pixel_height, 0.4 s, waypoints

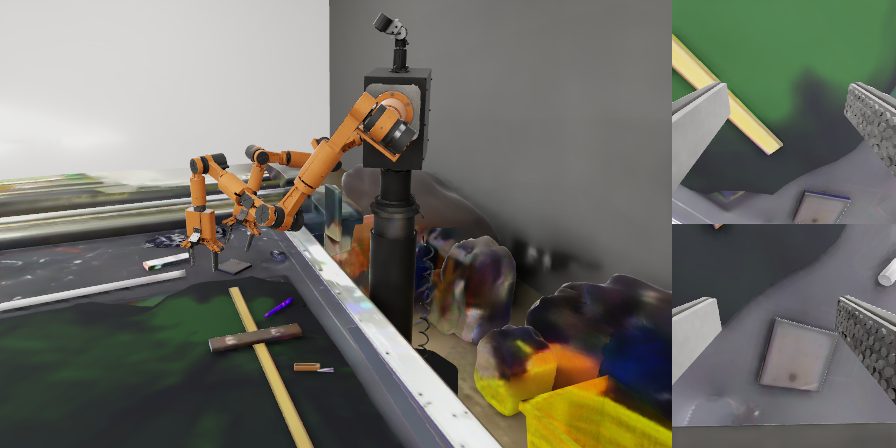R -345 779 1903, -29 94 -14, -92 -24 30, 71. L -408 756 1676, -1 100 0, -94 -1 34, 72. Base. Camera 899, 0 34 94, 100 0 0

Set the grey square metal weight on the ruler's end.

R235247116488542496501 L204268143500500500501 B500500500
